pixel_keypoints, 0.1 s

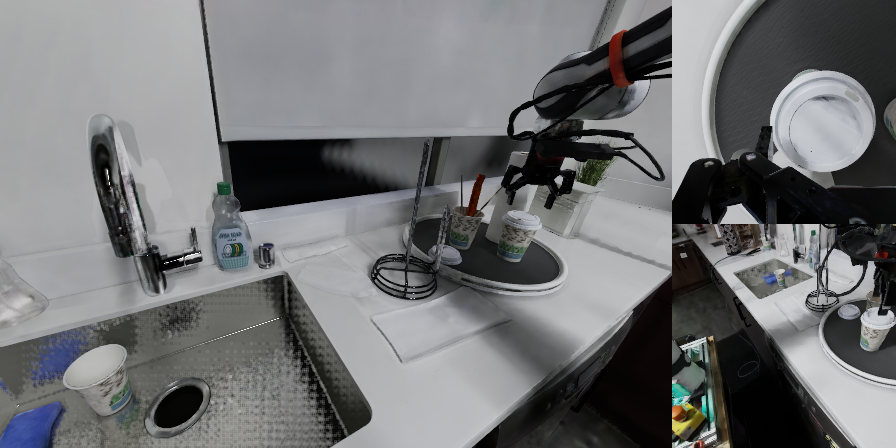R 513 -46 699, -4 91 41, -97 -13 20, 88. Camera 406, 5 -91 -42

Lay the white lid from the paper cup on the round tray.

R705416512711485517667478515
